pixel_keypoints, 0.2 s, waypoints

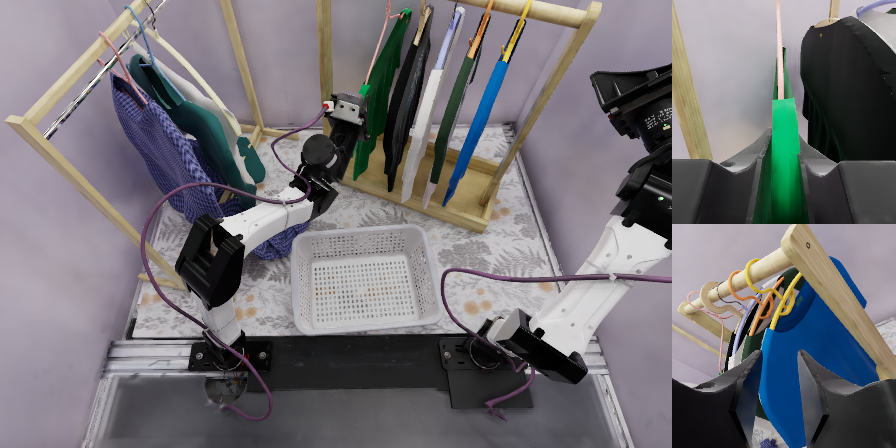R 413 -217 564, -1 -89 45, 77 28 57, 30. L 57 -270 796, 34 -93 9, 93 32 -19, 14. Camera 943, -2 -52 -86

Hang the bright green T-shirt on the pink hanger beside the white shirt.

R798381500762274498775301502 L510396528534324529525320525
